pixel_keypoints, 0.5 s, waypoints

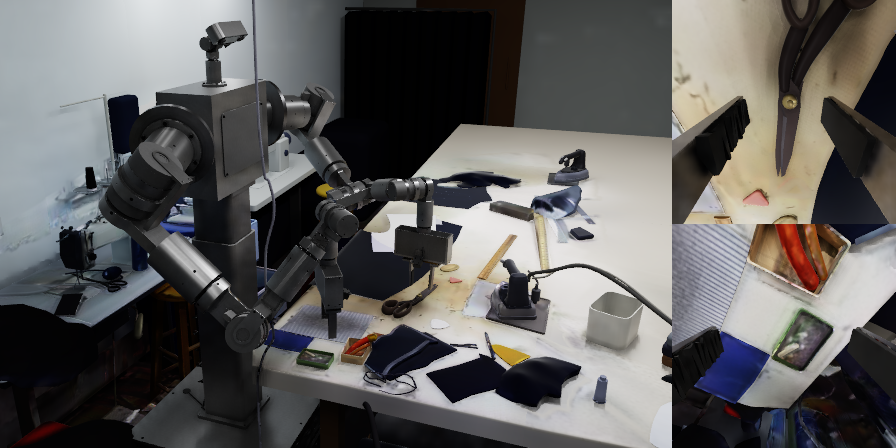R -18 252 1620, 0 94 34, 18 33 -93, 96. L 255 177 1921, 0 94 34, -88 -16 44, 53. Camera 886, 0 -94 -34

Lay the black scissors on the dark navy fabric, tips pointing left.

R492584500489631502497666498 L582555506568605508593614504
